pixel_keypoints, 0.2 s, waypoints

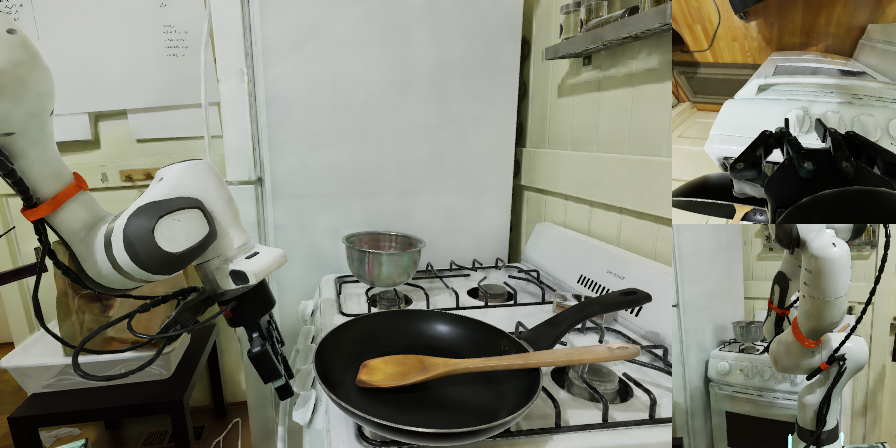R -75 236 605, 38 91 16, -10 -13 99, 45. Camera 336, -4 -98 -21

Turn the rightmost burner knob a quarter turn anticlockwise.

R416631500449752504450721497
